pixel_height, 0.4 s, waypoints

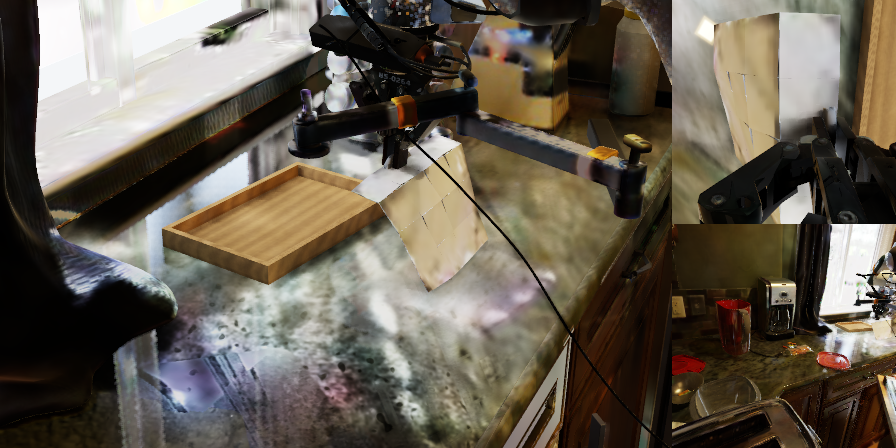R 71 490 1224, -4 100 3, -79 -5 61, 9. Camera 612, 0 43 90, 100 0 0

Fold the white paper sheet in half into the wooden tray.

R350061233509500512491
